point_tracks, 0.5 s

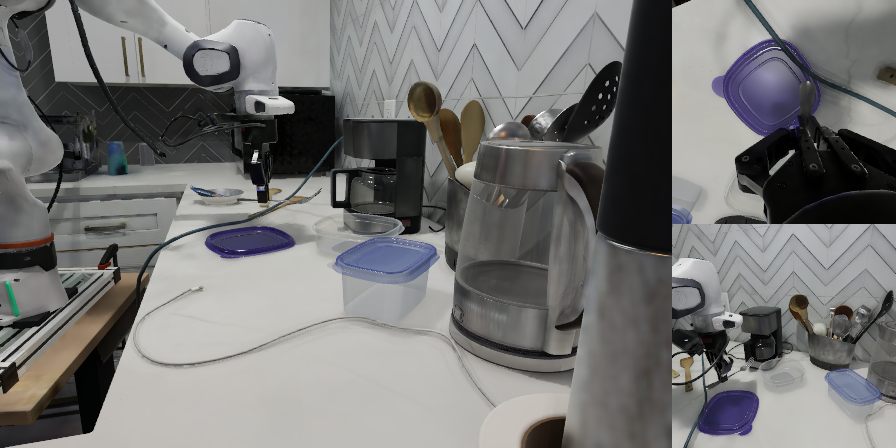R -157 -60 929, 2 97 25, 5 -25 97, 12. Camera 272, 1 -97 -26
0: (259.7, 139.6, 0.899)
1: (261.5, 197.6, 0.914)
2: (264.7, 194.8, 0.945)

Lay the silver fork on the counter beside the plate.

0: (235.1, 129.3, 1.052)
1: (237.9, 178.7, 1.073)
2: (239.2, 177.5, 1.093)
